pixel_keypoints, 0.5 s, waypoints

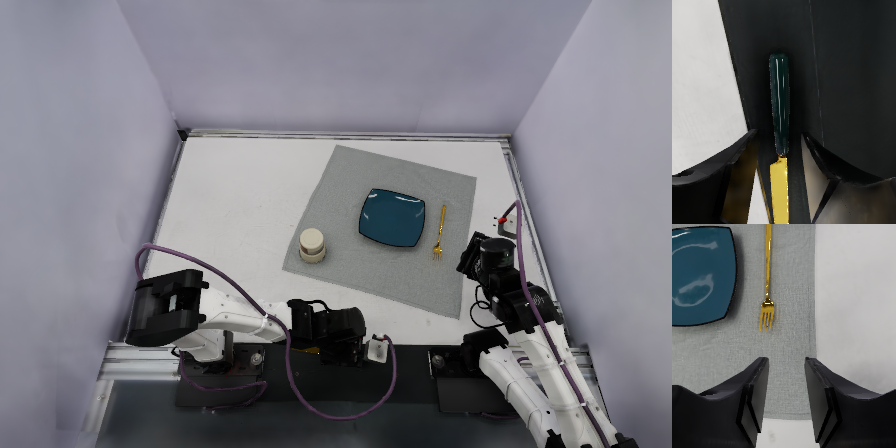R 323 79 871, 15 -39 91, 95 30 -2, 29. L 20 314 900, 52 50 69, -15 85 -51, 33. Camera 962, 1 -52 -86

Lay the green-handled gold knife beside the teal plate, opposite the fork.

R647591500624544500647556500 L481673514504708519507680515
